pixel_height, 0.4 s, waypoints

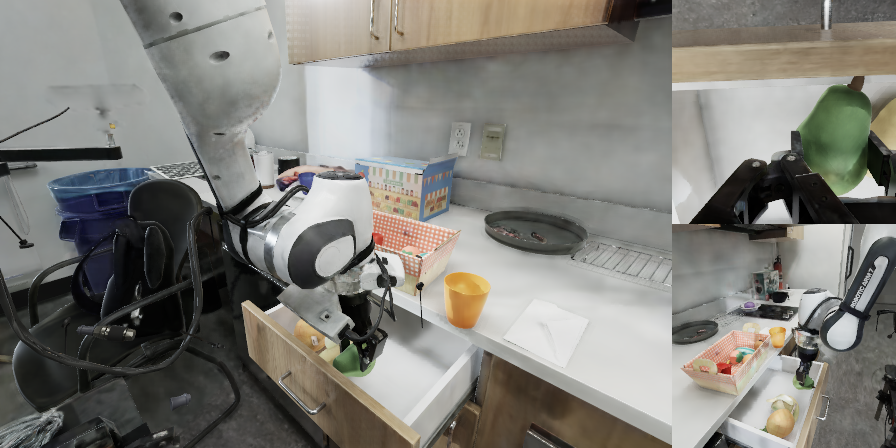R 26 446 475, 7 100 6, -67 0 74, 47. Camera 587, -1 36 93, 100 2 0

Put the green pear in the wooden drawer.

R360368101501501499460
